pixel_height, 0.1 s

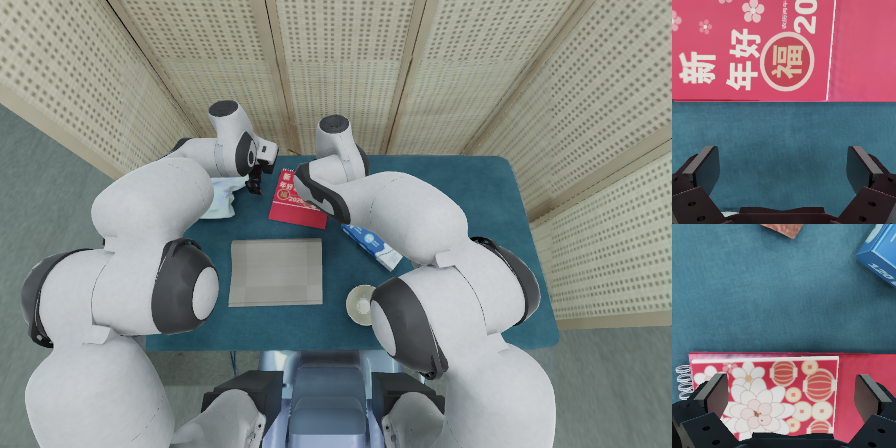R -12 797 438, -3 100 1, -19 0 -98, 82. L -249 798 478, 4 100 -1, -15 0 -99, 81. Camera 877, 1 93 37, 100 -1 0

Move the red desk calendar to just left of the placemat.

R335195055500500500482 L268185052501500500483
